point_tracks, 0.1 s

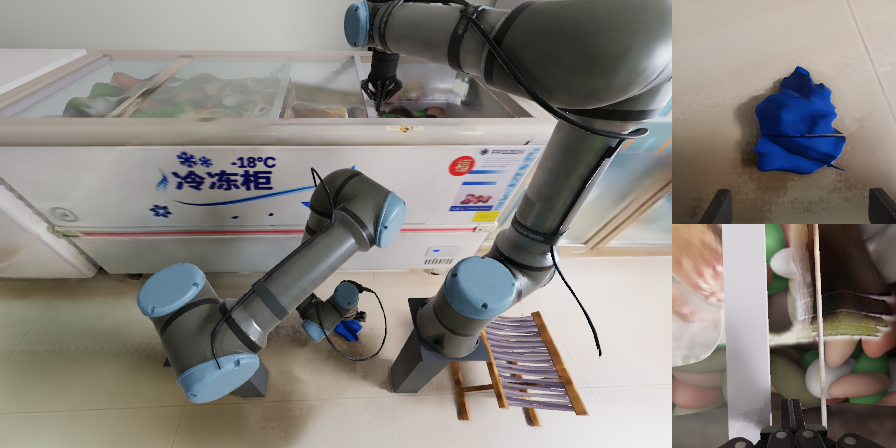R 137 -382 859, -1 54 84, 100 -1 2, 0. L 43 366 1052, 6 50 87, 96 22 -19, 88. Camera 1220, 1 -68 -73
0: (383.9, 68.4, 0.758)
1: (374.9, 106.6, 0.859)
2: (381.1, 106.6, 0.859)
10: (346.2, 309.5, 0.948)
11: (360.1, 319.8, 1.042)
12: (334.0, 312.2, 1.062)

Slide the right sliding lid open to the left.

0: (361.2, 68.4, 0.755)
1: (354.5, 106.3, 0.857)
2: (360.7, 106.3, 0.857)
